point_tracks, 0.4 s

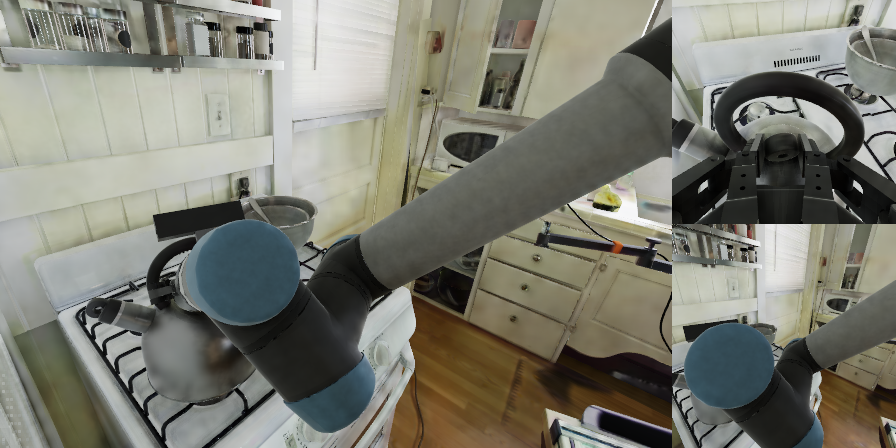R -202 84 485, -48 18 86, 84 -21 51, 29. Camera 519, 5 -90 -43
0: (211.9, 277.8, 0.382)
1: (181.4, 285.9, 0.472)
2: (216.4, 276.1, 0.497)

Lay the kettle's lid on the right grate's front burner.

0: (266.6, 294.4, 0.344)
1: (233.3, 297.0, 0.442)
2: (247.9, 292.4, 0.453)
